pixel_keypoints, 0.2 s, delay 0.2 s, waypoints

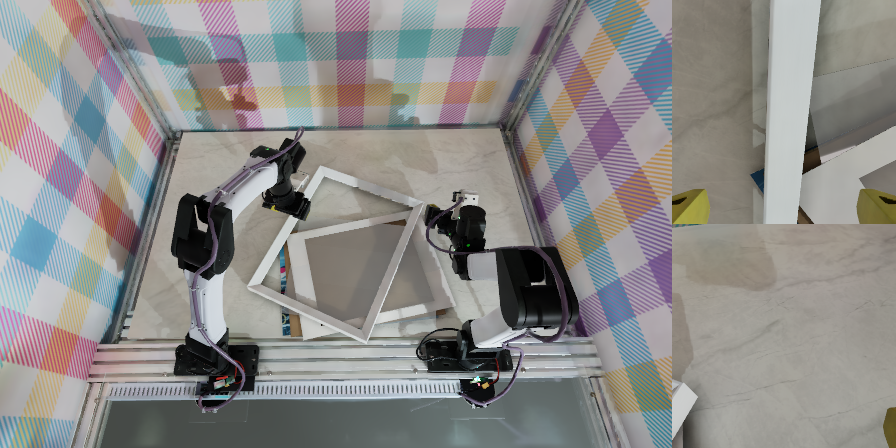R 320 -40 1022, 5 -56 83, 100 9 0, 93. L -131 -34 1028, 4 42 91, 93 31 -18, 64. Camera 951, -2 -50 -87

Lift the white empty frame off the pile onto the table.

L447454506465497500442483501
